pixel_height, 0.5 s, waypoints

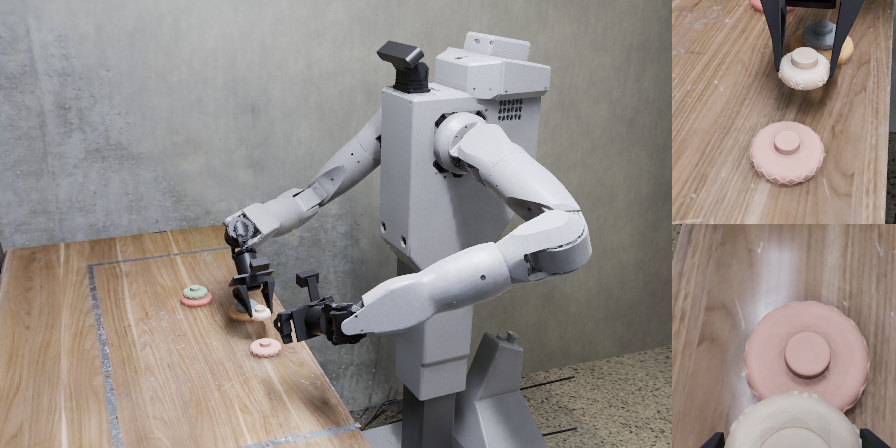R -184 822 1635, 30 74 -60, -90 1 -44, 49. L -89 746 1450, -54 34 77, 82 0 57, 89. Base. Camera 903, 0 34 94, 100 0 0

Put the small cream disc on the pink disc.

R263319071500500500456 L295318156500500500501 B500500500
